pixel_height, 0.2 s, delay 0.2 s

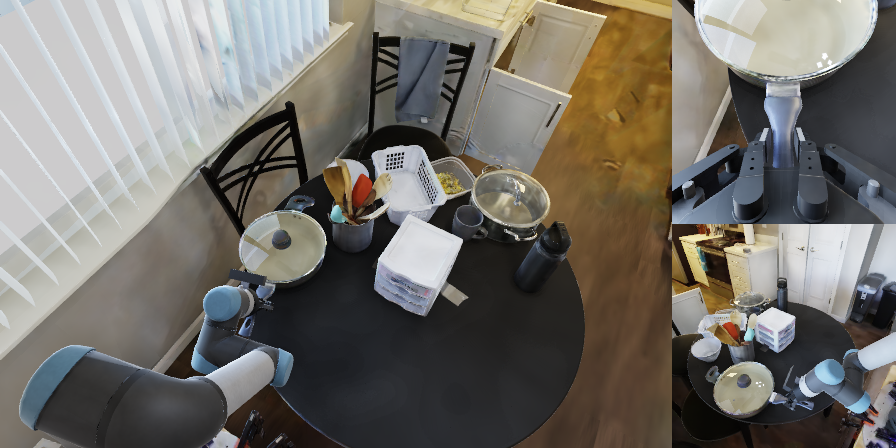R -223 1144 566, 11 89 44, 97 0 -24, 26. Camera 1231, 0 81 59, 100 0 0

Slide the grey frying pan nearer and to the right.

R256312092501500500474
